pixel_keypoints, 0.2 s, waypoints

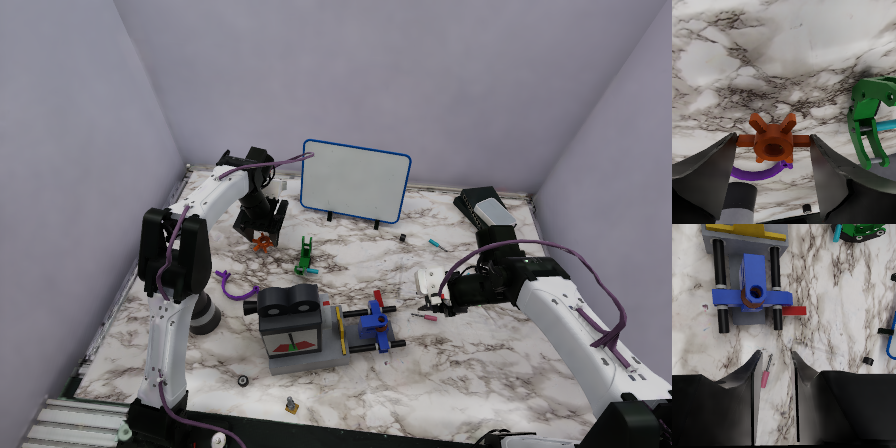R 178 156 715, -78 26 56, -9 -95 31, 25. L -189 36 919, 12 49 86, 97 15 -21, 65. Camera 810, 3 -63 -78

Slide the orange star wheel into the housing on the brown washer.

R649597454587617461584588449 L404477422442510428416511433
